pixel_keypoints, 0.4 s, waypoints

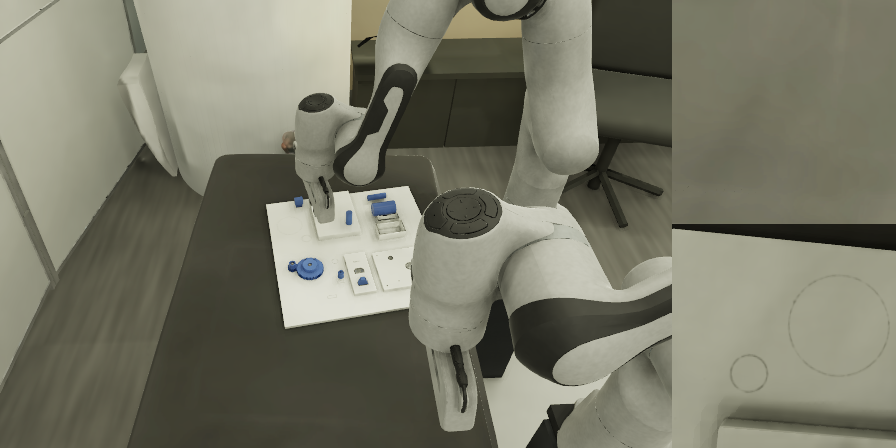R -49 -43 1218, -4 69 72, -28 -70 66, 25. L 135 193 679, 6 72 69, -3 -69 73, 77. Camera 919, 0 -71 -71

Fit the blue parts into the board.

R468377560472445552467426556
